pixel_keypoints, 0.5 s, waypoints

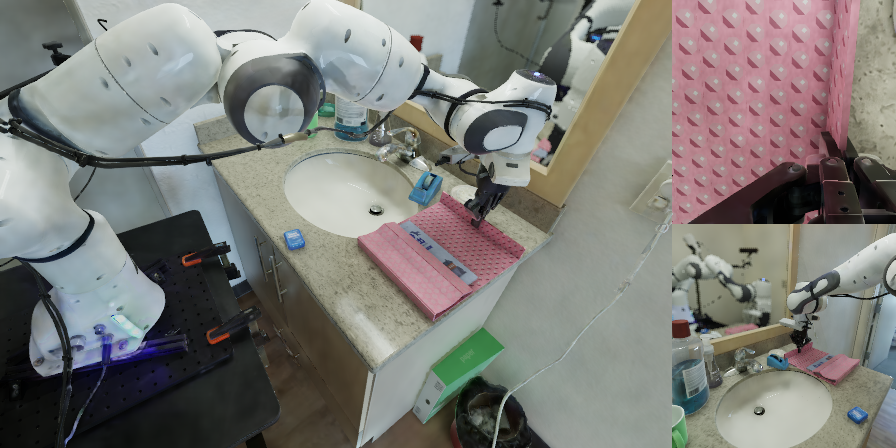R 341 -7 827, 0 71 70, 82 -39 41, 4. Camera 597, 0 -71 -70

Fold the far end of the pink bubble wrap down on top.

R657435496639497498643493494
